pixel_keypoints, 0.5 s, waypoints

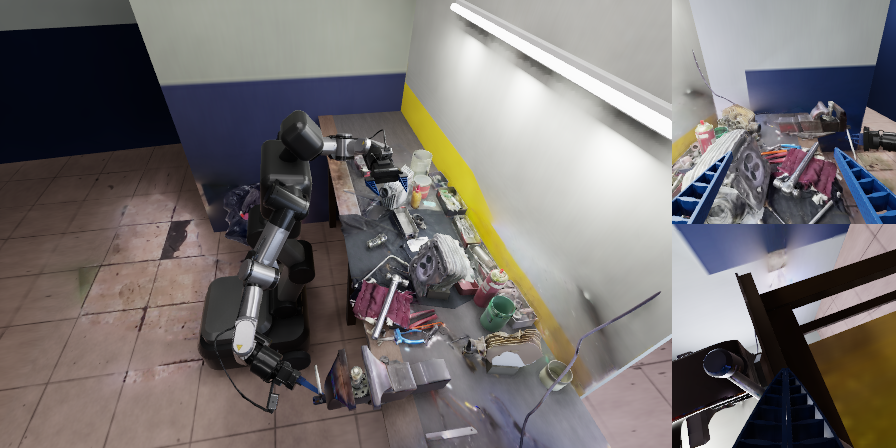R -49 521 1021, 88 44 -16, -6 44 90, 0. L 202 -118 1197, 17 69 -71, -99 12 -12, 100. Camera 1060, 0 -72 -70

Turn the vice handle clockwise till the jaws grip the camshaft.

R451708495484736496484736496 L546423500538454499572449500
